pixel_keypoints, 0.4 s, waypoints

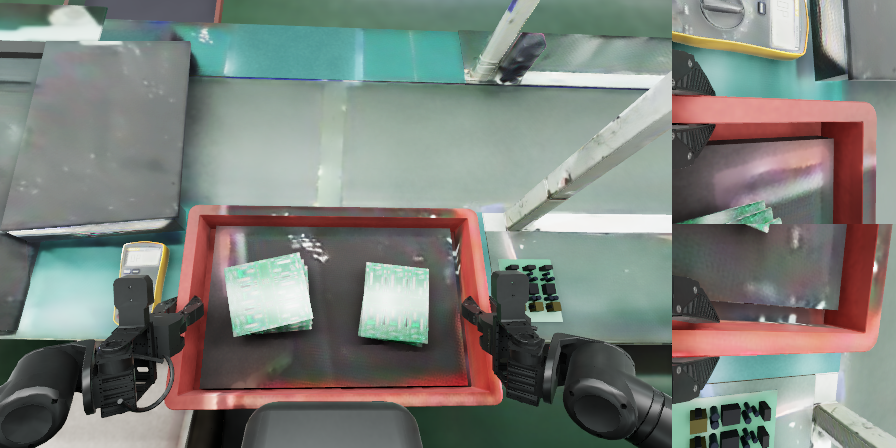R 304 168 796, 8 -14 99, 100 -5 -8, 31. L -302 161 763, -5 -14 99, 100 0 6, 25. Camera 869, 5 -35 -94

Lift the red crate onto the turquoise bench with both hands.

R663655510638621507647621510 L330656508357621506347621507
